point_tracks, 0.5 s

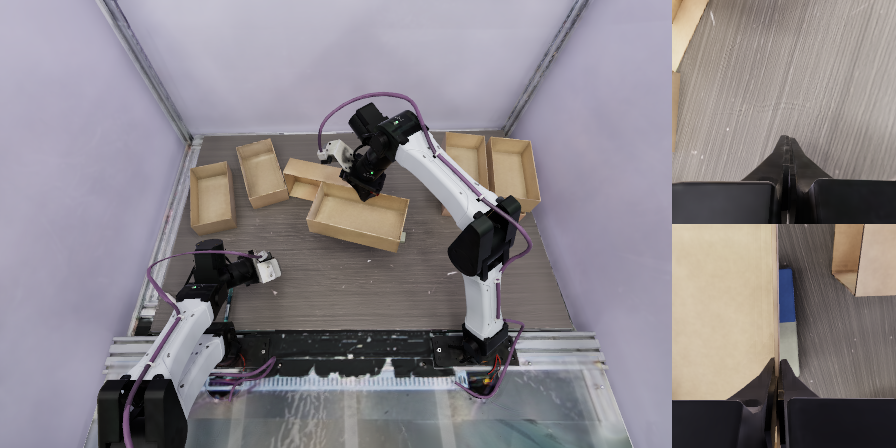R 67 -71 807, -38 37 85, 29 -82 49, 3. L -176 97 863, 71 -23 67, 30 95 1, 0. Camera 856, -3 -49 -87
0: (386.7, 171.6, 0.705)
1: (361.3, 199.3, 0.801)
2: (363.5, 192.4, 0.812)
10: (229.9, 274.9, 0.783)
11: (272.3, 263.4, 0.863)
12: (270.1, 256.4, 0.863)

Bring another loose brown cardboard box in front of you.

0: (355.1, 205.6, 0.754)
1: (332.4, 230.2, 0.843)
2: (332.4, 223.6, 0.852)
10: (232.9, 276.7, 0.788)
11: (275.8, 266.8, 0.864)
12: (274.0, 259.6, 0.864)
